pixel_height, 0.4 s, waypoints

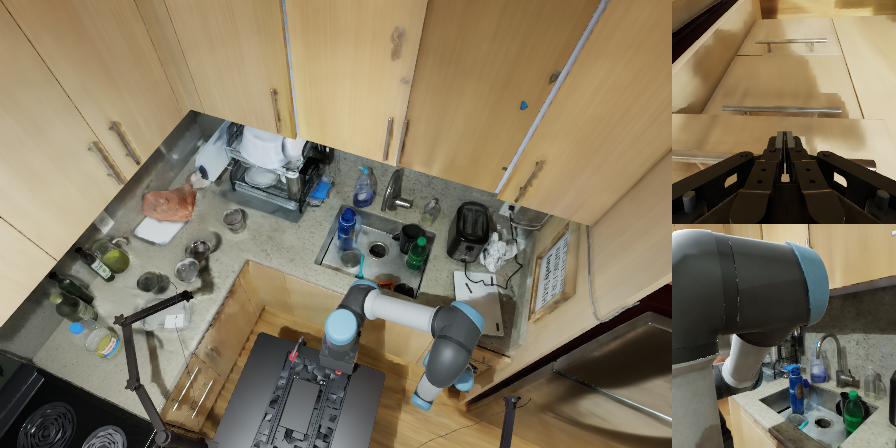R 565 1797 431, 30 84 45, -90 10 42, 1. Camera 1876, 0 84 54, 100 0 0

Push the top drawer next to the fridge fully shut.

R465350076520497497499
